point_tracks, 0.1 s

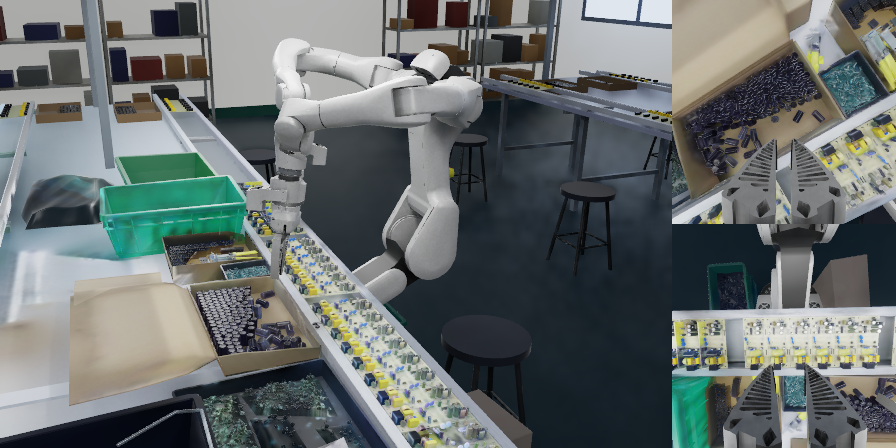R -126 -22 1959, -4 94 33, 34 32 -88, 54. L -147 117 1731, -14 95 28, 18 -25 95, 26. Camera 826, 0 -94 -34
0: (292.1, 174.8, 1.920)
1: (287.5, 212.1, 1.992)
2: (294.9, 220.3, 1.927)
10: (282.6, 225.1, 1.698)
11: (279.3, 268.1, 1.753)
12: (274.6, 274.0, 1.710)

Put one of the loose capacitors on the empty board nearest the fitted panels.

0: (292.1, 174.8, 1.920)
1: (287.5, 212.1, 1.992)
2: (294.9, 220.3, 1.926)
10: (273.3, 228.8, 1.731)
11: (274.8, 271.7, 1.784)
12: (265.0, 276.7, 1.743)
